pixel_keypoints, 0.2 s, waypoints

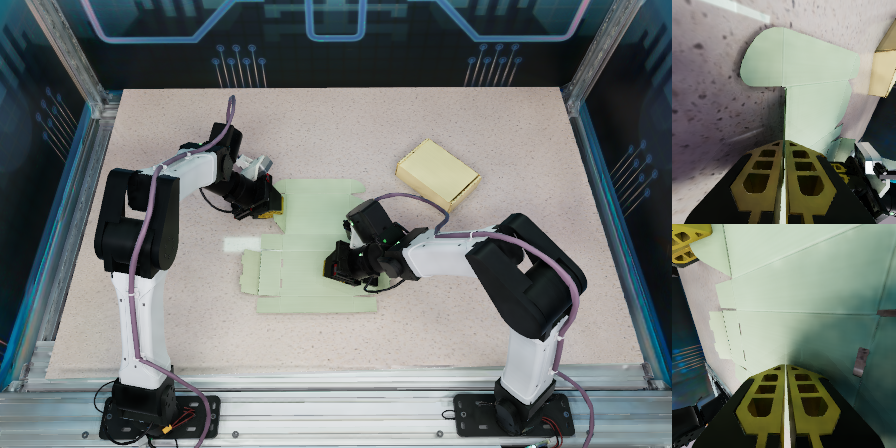R -12 98 1028, -63 27 73, 77 32 55, 0. L -121 -28 1093, 63 35 69, 77 -34 -54, 1. Camera 951, 0 -50 -86

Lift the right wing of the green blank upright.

R536557503493575504501579504 L394445456443478462437482459
